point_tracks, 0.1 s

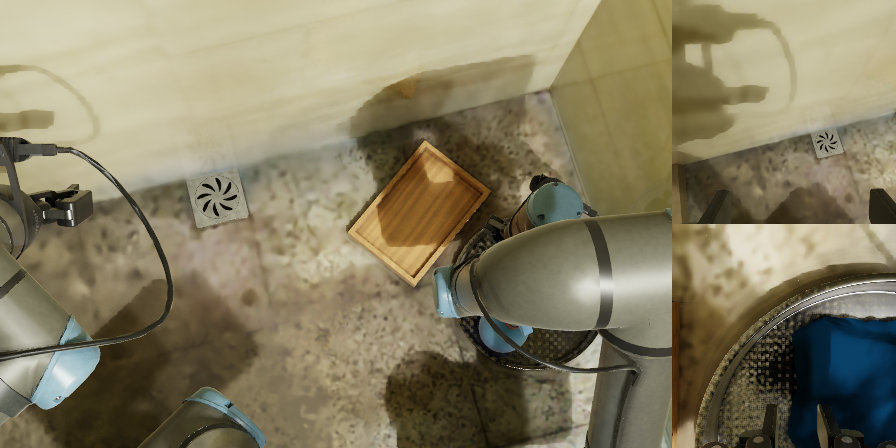R 309 49 1675, 0 23 97, 84 53 -13, 29. L -343 -35 1104, -2 -26 97, 100 -2 1, 88. Camera 1684, 0 -24 -97
0: (527.1, 237.4, 1.558)
1: (501.7, 244.7, 1.678)
2: (526.1, 259.9, 1.672)
10: (3.0, 219.9, 0.988)
11: (83.4, 192.5, 1.105)
12: (-11.0, 194.3, 1.103)

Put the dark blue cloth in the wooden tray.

0: (525.5, 240.1, 1.576)
1: (500.3, 247.1, 1.696)
2: (524.7, 262.3, 1.690)
